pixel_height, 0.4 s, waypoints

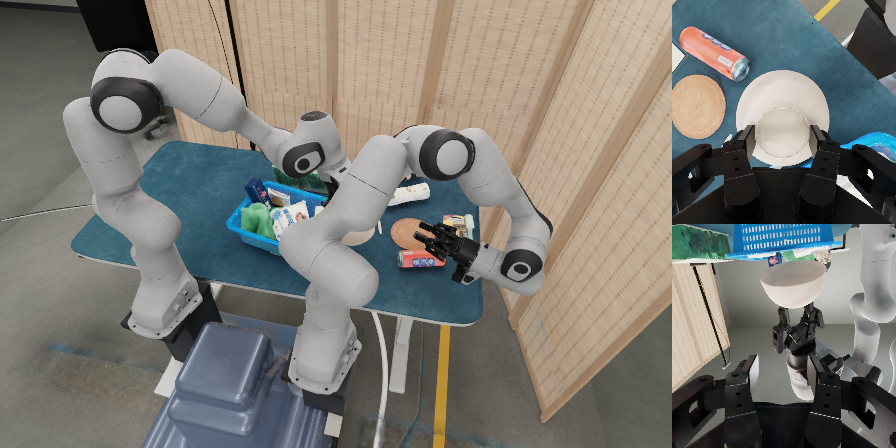R 245 806 780, -88 -16 45, -44 -11 -89, 45. L 41 809 851, 29 95 -8, -81 20 -55, 49. Camera 1022, 0 71 71, 100 0 0

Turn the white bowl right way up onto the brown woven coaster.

R423231216500500500501 L355197258489501467460
